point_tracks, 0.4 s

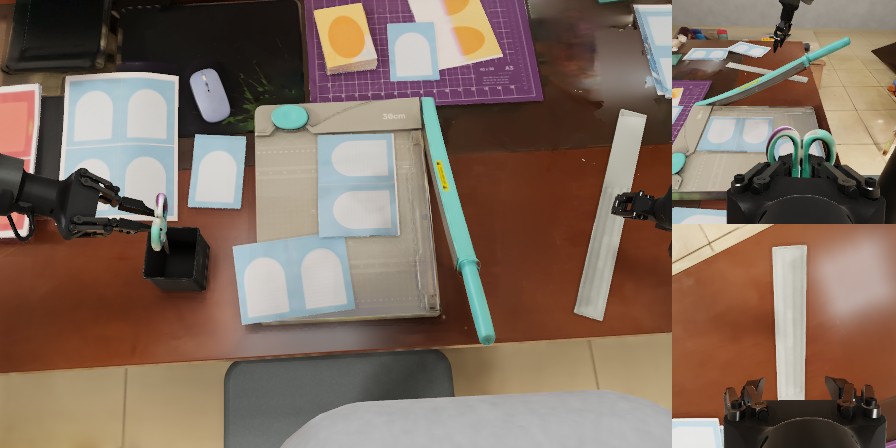R 486 -10 1011, 9 6 99, -94 -31 10, 71. L -247 -3 853, 84 22 49, -3 93 -37, 19. Camera 1088, 0 -31 -95
0: (669.2, 212.0, 0.892)
1: (664.5, 226.8, 1.007)
2: (608.7, 209.5, 1.016)
10: (61.7, 200.6, 0.794)
11: (152.8, 235.3, 0.845)
12: (156.8, 208.5, 0.860)

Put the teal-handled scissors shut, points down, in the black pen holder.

0: (669.1, 212.0, 0.892)
1: (664.5, 226.8, 1.006)
2: (608.8, 209.5, 1.016)
10: (77.0, 212.7, 0.839)
11: (163.8, 237.1, 0.895)
12: (165.5, 223.9, 0.902)
